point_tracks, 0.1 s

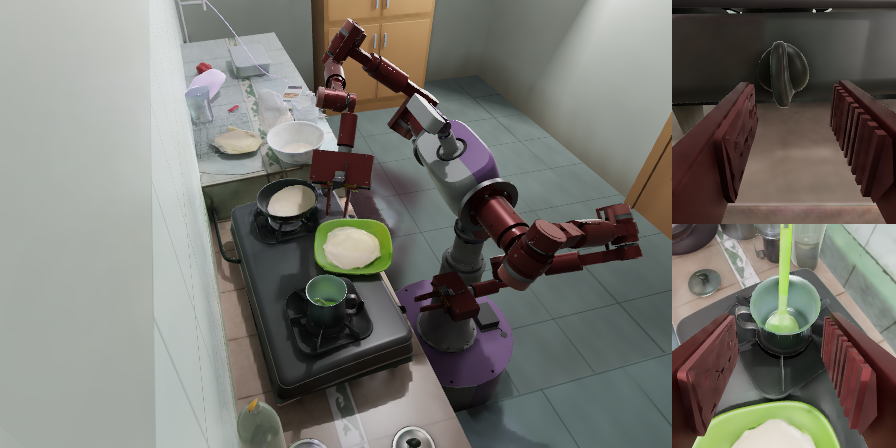R 2 -31 1223, -13 99 -4, -98 -12 15, 39. L 268 250 1446, -96 18 -21, -28 -64 72, 34. Camera 1237, 0 -75 -66
0: (342.5, 167.8, 1.227)
1: (347.5, 213.6, 1.218)
2: (325.8, 211.0, 1.227)
10: (455.9, 295.4, 1.472)
11: (417.8, 297.3, 1.465)
12: (424.9, 310.3, 1.427)

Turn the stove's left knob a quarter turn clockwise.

0: (342.4, 167.8, 1.228)
1: (347.4, 213.6, 1.218)
2: (325.8, 211.0, 1.227)
10: (451.7, 297.4, 1.465)
11: (413.5, 299.1, 1.459)
12: (420.5, 312.6, 1.421)
